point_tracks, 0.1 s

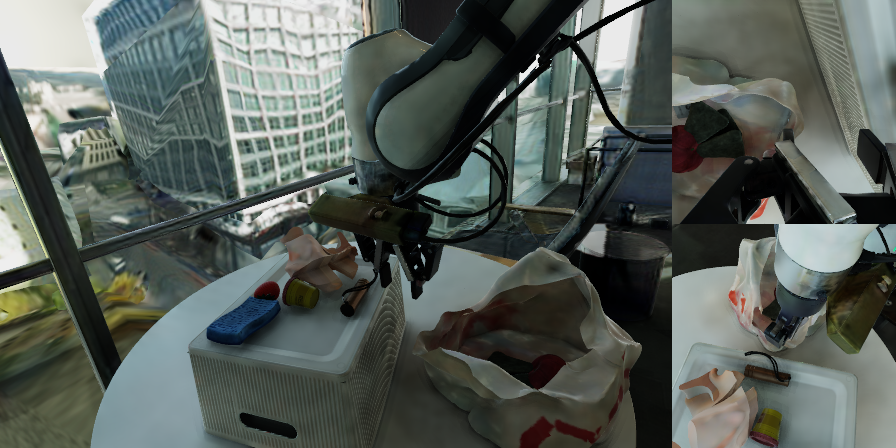R 102 94 555, 19 87 45, -73 -18 65, 48. Camera 498, -11 -93 -34
0: (392.7, 216.3, 0.501)
1: (421.3, 291.3, 0.533)
2: (383.5, 278.6, 0.578)

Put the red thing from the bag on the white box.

0: (417.9, 214.7, 0.499)
1: (446.9, 293.1, 0.523)
2: (407.7, 275.9, 0.579)
